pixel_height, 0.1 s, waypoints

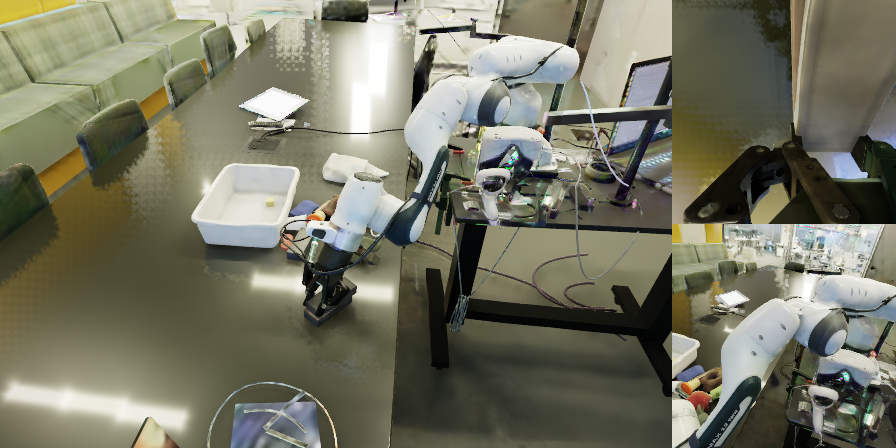R -52 788 768, -38 86 -35, 68 0 -74, 42. Camera 833, 0 58 82, 100 0 0

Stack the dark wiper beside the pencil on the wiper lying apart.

R314306047500499500524
